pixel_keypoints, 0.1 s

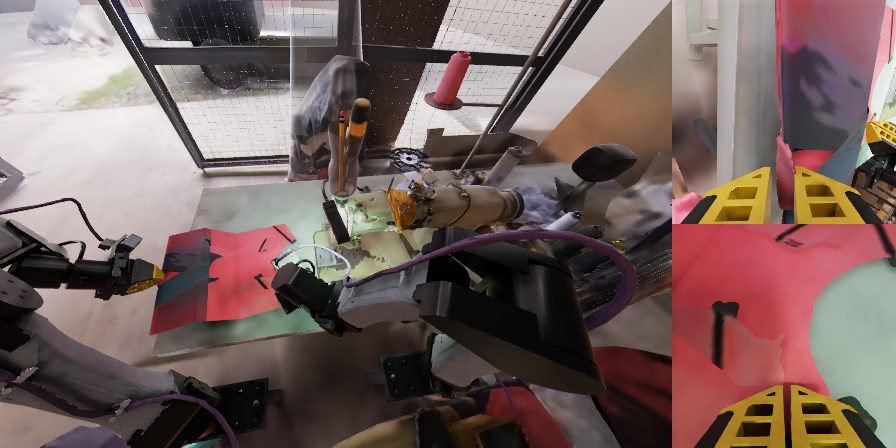R -131 157 559, -57 -1 82, 74 -44 51, 0. L -430 129 501, 56 26 79, 75 -57 -34, 8. Camera 561, 5 -60 -80

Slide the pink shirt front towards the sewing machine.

R472607499447594497455584504 L252588559325590554320596547
